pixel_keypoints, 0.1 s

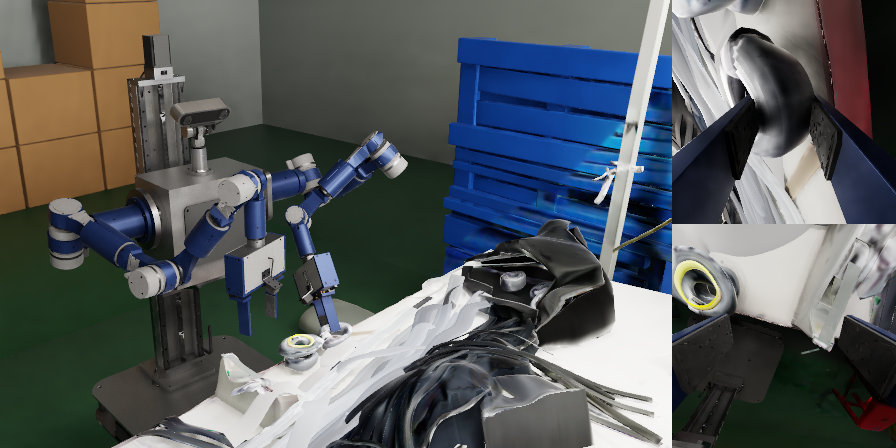R -165 204 1482, 0 94 33, -49 29 -82, 86. L -12 257 1715, 31 92 -25, -39 36 85, 35. Base. Camera 869, 0 -94 -34

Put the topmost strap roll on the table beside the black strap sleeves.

R421565500436629498409657502 L481589501494658492496656509 B500500500
